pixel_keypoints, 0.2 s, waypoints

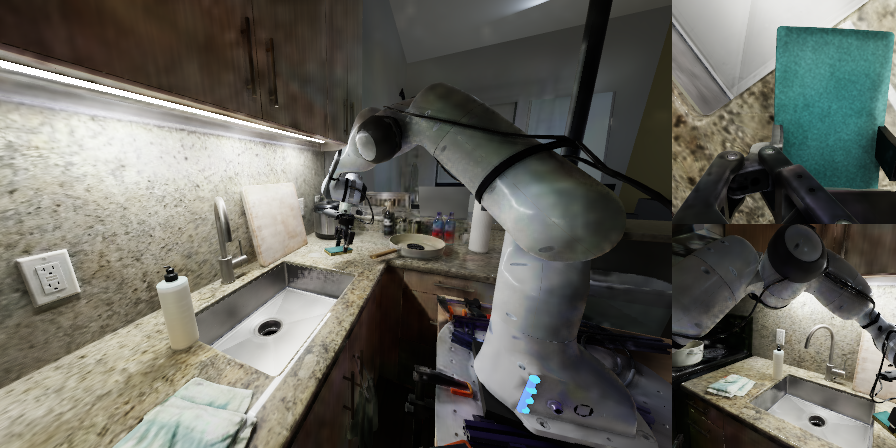R 24 117 997, -18 98 12, -46 -19 87, 65. Camera 429, -2 -97 -24

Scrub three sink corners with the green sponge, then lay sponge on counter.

R515497551512534569507530533
